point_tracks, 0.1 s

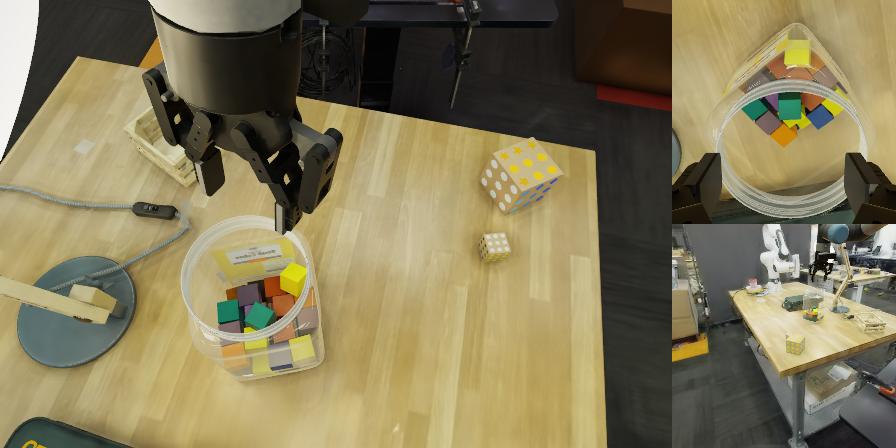R -69 -22 339, -10 60 79, 87 44 -22, 62. Camera 557, 0 -45 -89
0: (234.6, 58.5, 0.244)
1: (206.7, 175.2, 0.348)
2: (292.4, 219.0, 0.330)

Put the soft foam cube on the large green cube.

0: (237.6, 27.4, 0.237)
1: (207.8, 156.6, 0.341)
2: (295.5, 200.2, 0.322)
